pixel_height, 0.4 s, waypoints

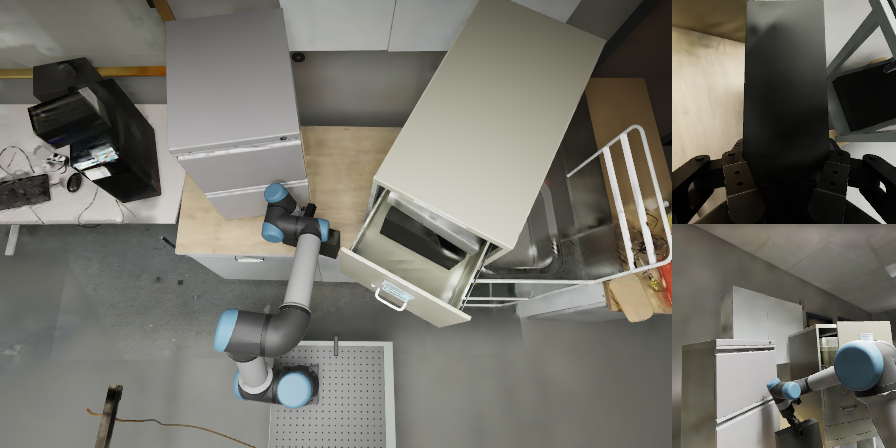R -105 1541 456, 36 91 -22, -30 -11 -95, 53. Camera 1720, 0 95 30, 100 0 0

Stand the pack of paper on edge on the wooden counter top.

R310233173502502500460
